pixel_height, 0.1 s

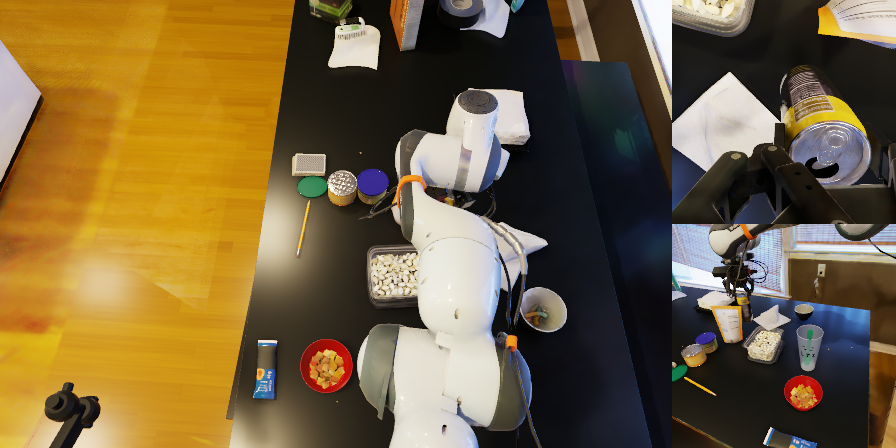R 281 945 563, 9 100 3, -31 0 95, 55. Camera 1138, 0 89 46, 100 0 0

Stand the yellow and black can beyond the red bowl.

R459207223500500501499
